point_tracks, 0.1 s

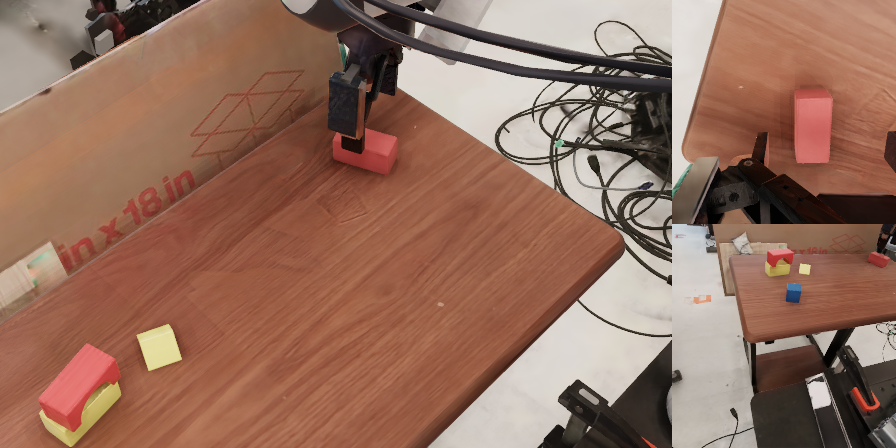R 33 -102 928, 0 64 76, -39 70 -59, 84. Camera 713, 0 -64 -77
0: (373.7, 19.9, 0.836)
1: (388.9, 86.5, 0.959)
2: (349.8, 154.6, 0.897)

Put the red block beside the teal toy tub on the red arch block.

0: (369.5, 35.2, 0.857)
1: (385.1, 96.7, 0.981)
2: (345.2, 167.0, 0.918)
